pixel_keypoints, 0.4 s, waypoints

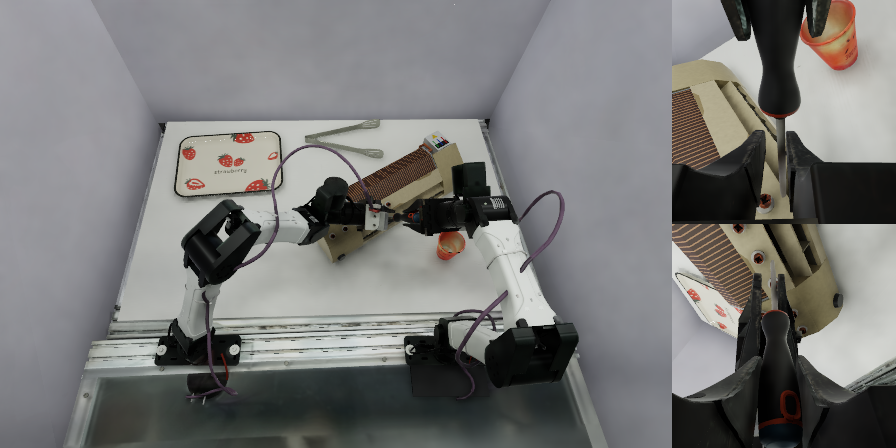R 176 -15 882, -32 3 95, 6 100 -1, 26. L 143 -20 964, 98 5 20, -5 100 0, 13. Camera 958, 3 -50 -86

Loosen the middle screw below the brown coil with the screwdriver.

R601483498572478497573490499 L510482497554490498555476497
